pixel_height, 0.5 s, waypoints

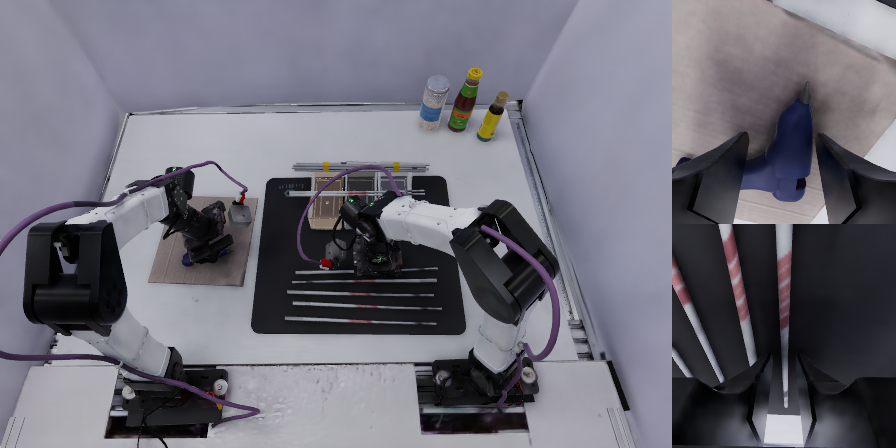R 106 841 340, 1 100 -2, -2 2 100, 19. L -307 832 393, 33 94 10, 34 -2 -94, 53. Camera 857, -2 88 48, 100 2 0

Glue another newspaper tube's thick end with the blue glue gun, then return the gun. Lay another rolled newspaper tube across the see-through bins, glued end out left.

R391269017500500500501 L213251020499500500501
